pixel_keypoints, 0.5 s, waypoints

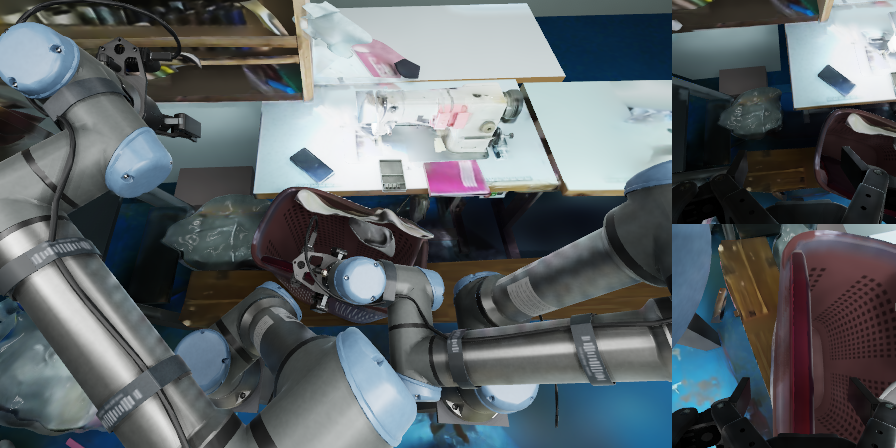R -35 135 857, -25 14 96, 33 -92 23, 88. L -316 -168 674, 0 1 100, 100 2 0, 88. Camera 978, 0 -49 -87

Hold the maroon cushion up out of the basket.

R500581533482604532493559525
